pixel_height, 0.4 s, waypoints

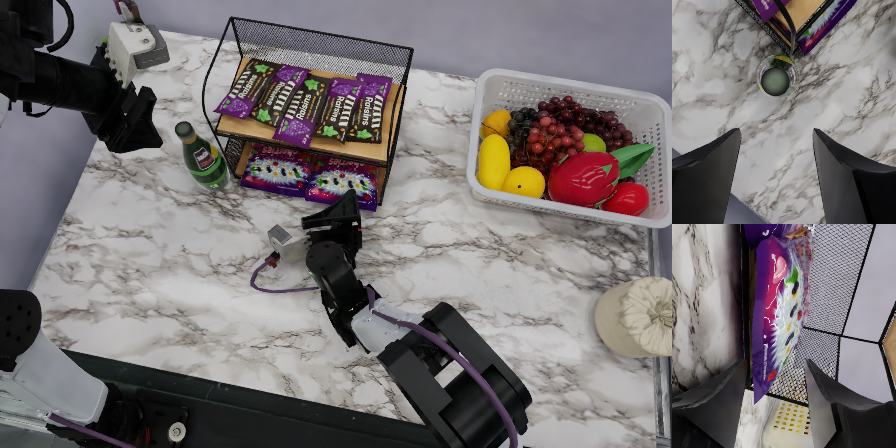R 14 740 299, -10 30 95, -5 -96 29, 46. L -281 542 349, 52 79 32, 54 -1 -84, 59. Camera 779, -1 94 33, 100 1 0

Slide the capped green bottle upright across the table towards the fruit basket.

R355234049494504499501 L171126196502497500501
